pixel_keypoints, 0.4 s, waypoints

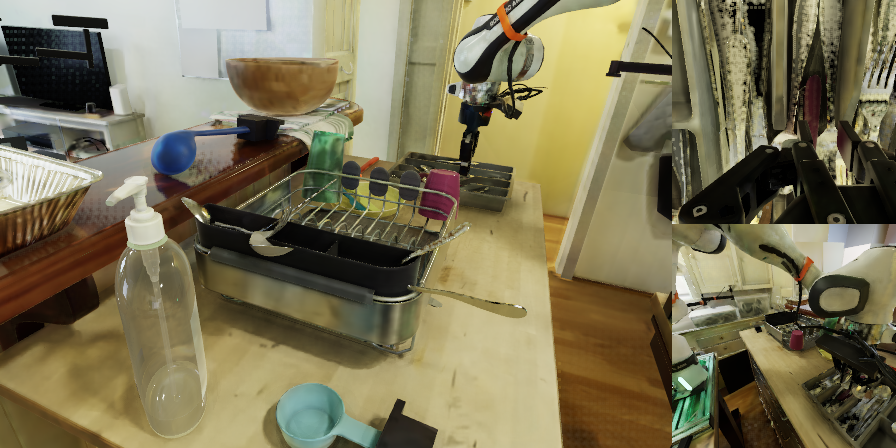R 325 -139 1029, -3 90 44, -41 39 -82, 22. Camera 389, 3 -90 -44

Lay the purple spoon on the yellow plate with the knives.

R608338555595404538592406543
